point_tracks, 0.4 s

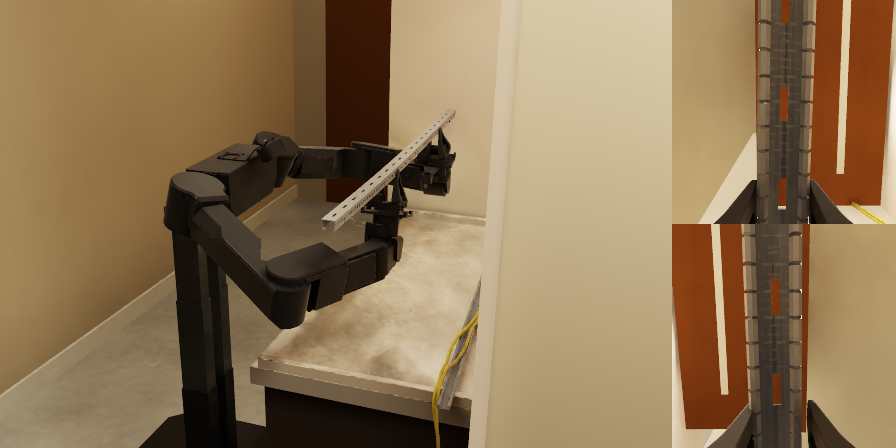R 118 -109 1648, 9 -99 -10, -94 -11 32, 26. L 259 -243 2010, -10 -80 -60, 94 13 -32, 26. Base. Camera 805, 0 -94 -34
0: (385.3, 228.5, 1.660)
1: (400.8, 174.4, 1.641)
2: (380.2, 172.4, 1.656)
10: (435.3, 170.1, 2.082)
11: (443.0, 132.7, 2.003)
12: (425.8, 131.1, 2.018)
base: (0.000, 0.000, 0.000)

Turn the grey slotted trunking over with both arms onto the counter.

0: (385.8, 226.6, 1.658)
1: (395.7, 171.9, 1.642)
2: (386.8, 171.0, 1.648)
10: (436.2, 168.6, 2.082)
11: (438.6, 130.6, 2.007)
12: (431.2, 130.1, 2.014)
base: (0.000, 0.000, 0.001)
